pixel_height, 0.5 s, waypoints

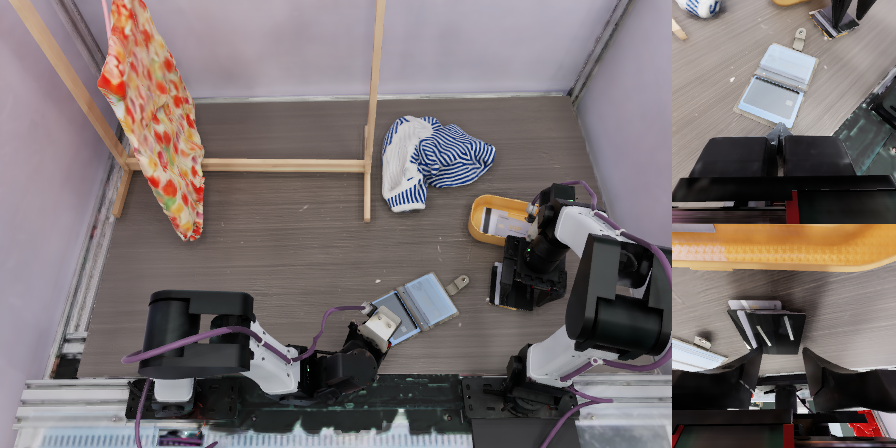R 345 938 369, -1 100 1, 97 1 -25, 64. L 67 940 282, 63 42 66, 74 -5 -67, 0. Camera 960, -2 87 50, 100 3 0

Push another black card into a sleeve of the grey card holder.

R522293027503501500486 L380342007498502507500
